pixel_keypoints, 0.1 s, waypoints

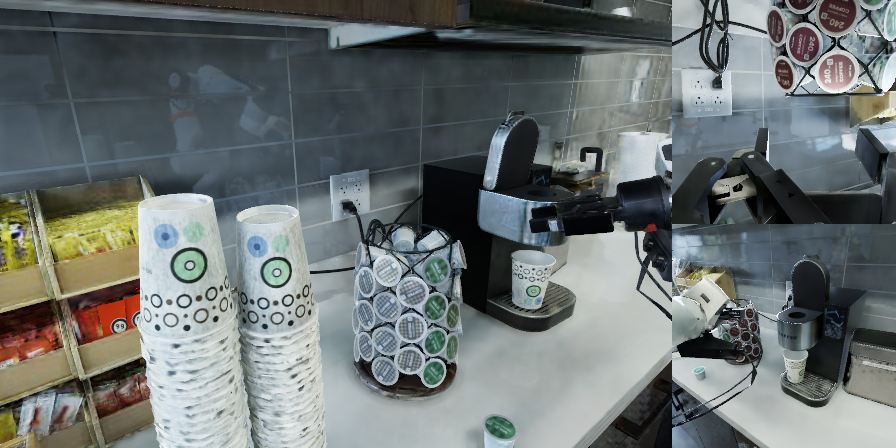R 323 -7 641, -85 15 51, -46 27 -84, 67. Camera 514, -4 -95 -32

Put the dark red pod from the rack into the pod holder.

R773520505683512483685538483
